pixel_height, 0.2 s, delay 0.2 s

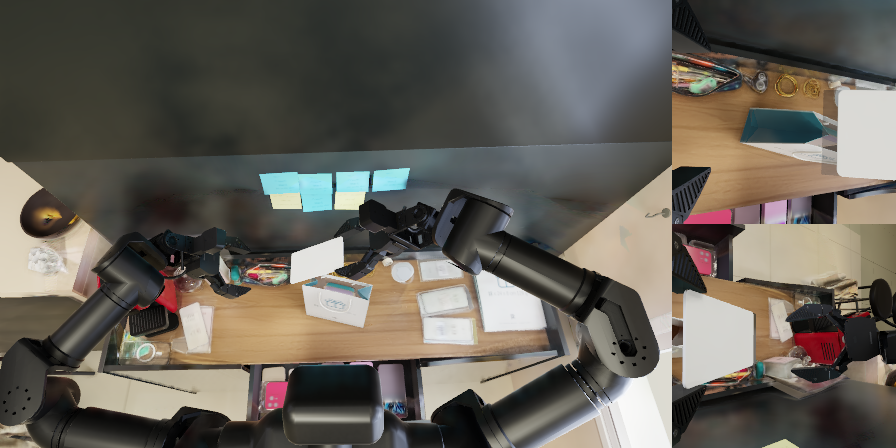R -9 854 357, -71 71 -1, -1 0 100, 80. L -243 988 367, 58 81 10, 9 6 -99, 97. Camera 1255, -2 89 46, 100 2 0

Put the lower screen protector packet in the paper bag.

R338255401500500500492 L238329111497500503501
